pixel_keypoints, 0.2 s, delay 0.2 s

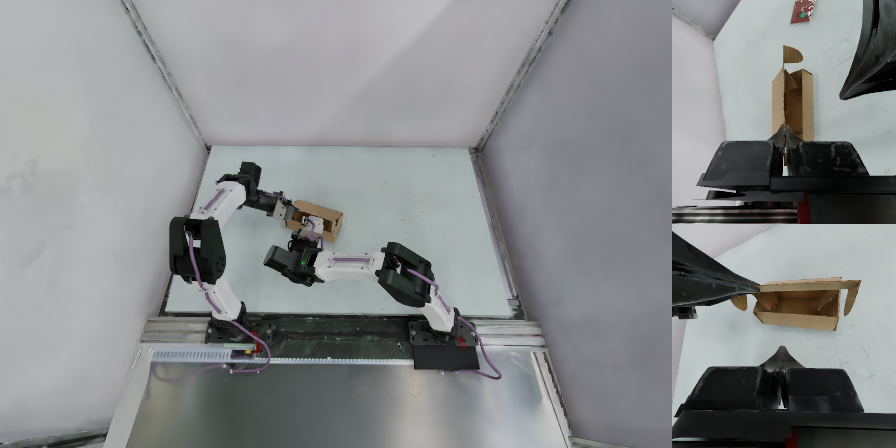R -107 53 981, 1 -58 82, 95 25 16, 0. L -130 -46 997, 85 24 46, -28 96 3, 1. Camera 985, -1 -50 -87

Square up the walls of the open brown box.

R468560521472520517478523515 L420458488455473495456467494
